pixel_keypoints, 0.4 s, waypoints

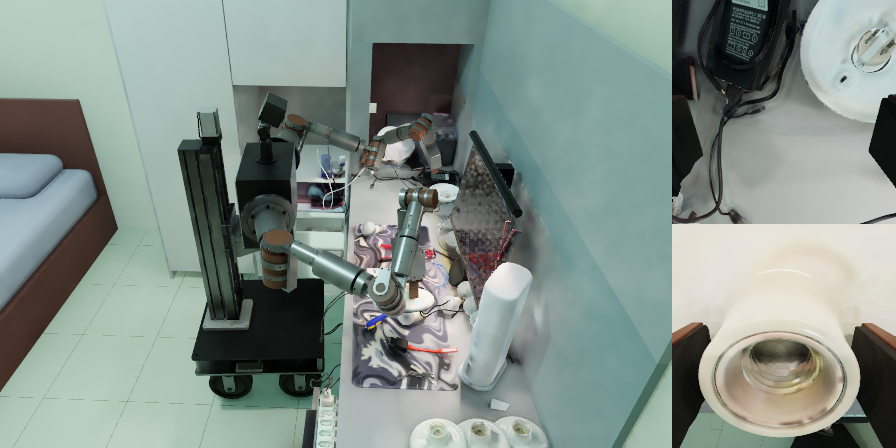R 217 195 1476, 9 95 31, 27 27 -92, 57. L 406 -254 2114, 22 49 84, 24 81 -53, 72. Base. Camera 1157, 0 -83 -56

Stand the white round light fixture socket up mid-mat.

R586517574584559575590573586 L593385500 B500500500
